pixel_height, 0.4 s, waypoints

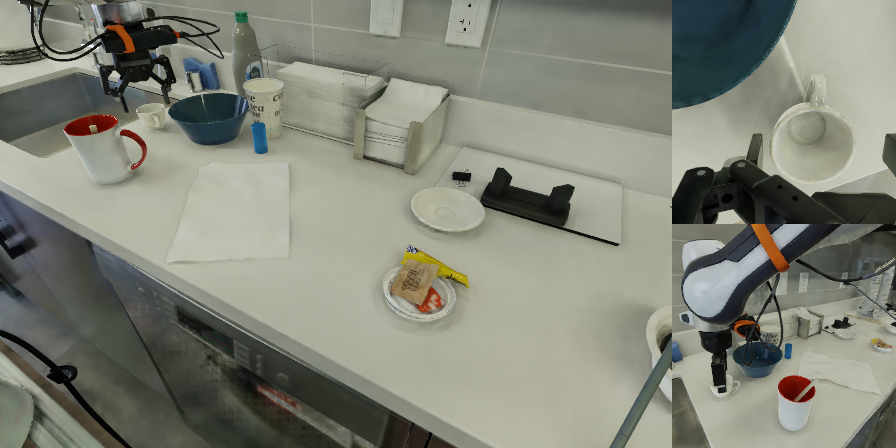R -438 346 854, 0 100 -2, -80 -2 -60, 88. Camera 399, 0 63 78, 100 0 0

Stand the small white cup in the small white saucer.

R151113037502498499501
